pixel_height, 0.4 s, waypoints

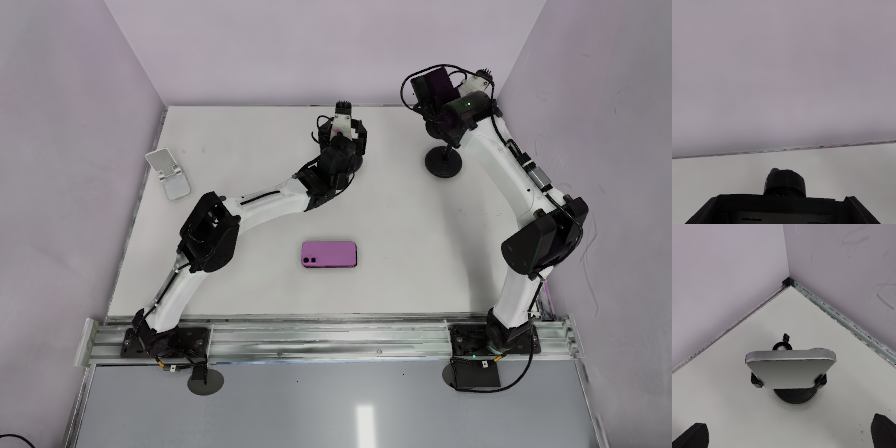R 271 651 601, 43 62 65, 76 14 -64, 95. L 15 726 650, 12 10 99, 99 1 -12, 71. Camera 948, -1 89 45, 100 1 0

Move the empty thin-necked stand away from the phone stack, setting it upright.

R457117297499499500501 L333102257506484491459
